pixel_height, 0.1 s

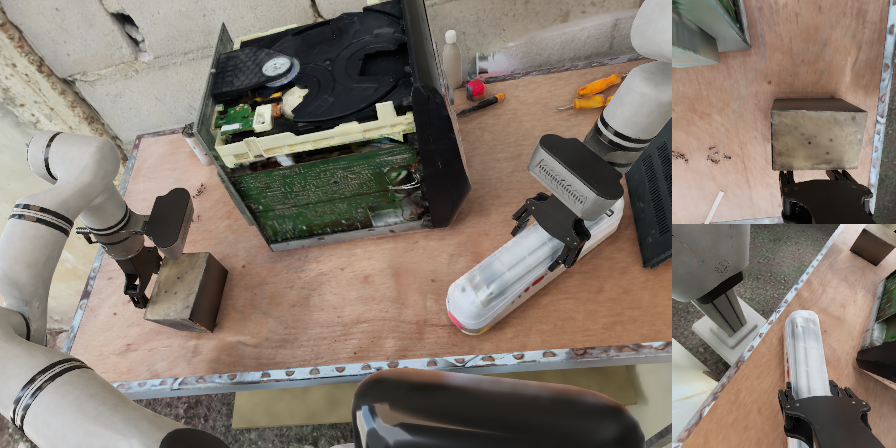R 144 619 363, -35 93 -7, -54 -13 83, 63. L -482 630 383, -27 96 3, -10 0 -99, 56. Camera 689, -20 79 58, 97 24 0

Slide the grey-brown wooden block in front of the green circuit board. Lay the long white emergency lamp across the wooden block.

R538244074500500500461 L168283059500507497500
